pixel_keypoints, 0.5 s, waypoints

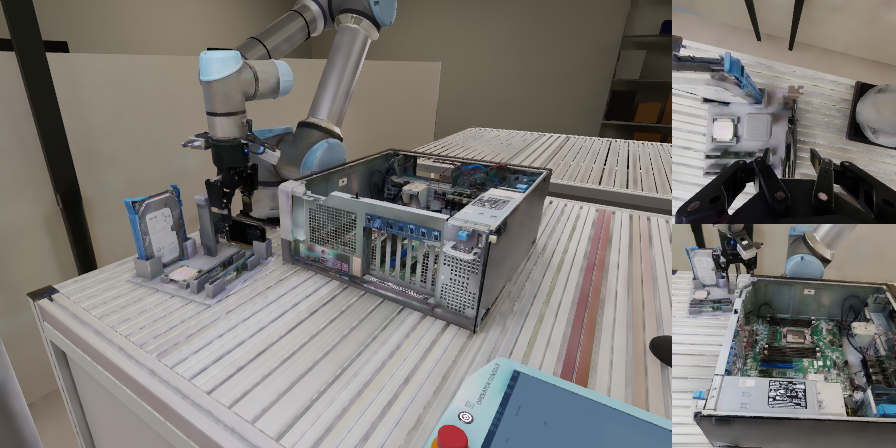R -211 -20 842, 0 91 42, 41 -38 83, 67. Camera 388, 0 -93 -37

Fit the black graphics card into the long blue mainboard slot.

R399426515397513529413498499
